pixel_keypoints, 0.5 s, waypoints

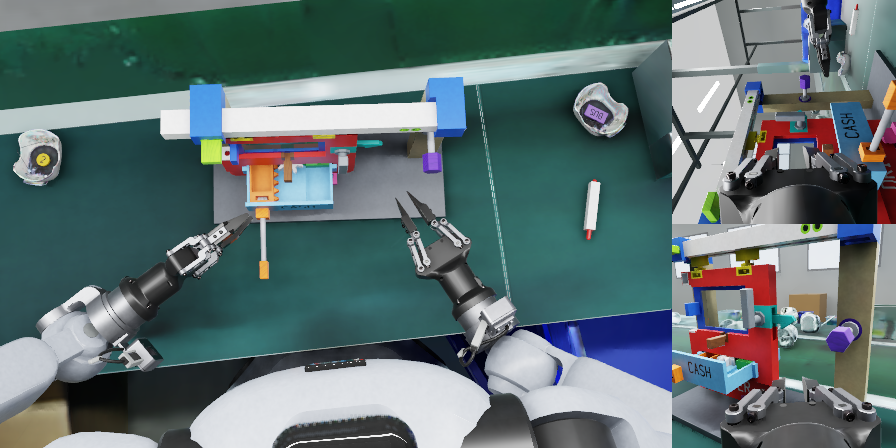R 103 -35 1162, -51 -81 28, 86 -51 9, 19. L -129 -5 1091, 80 -60 1, 8 12 99, 28. Camera 1273, 0 -17 -99

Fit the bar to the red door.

R677579489630491521658481523 L356627510434570497426568501
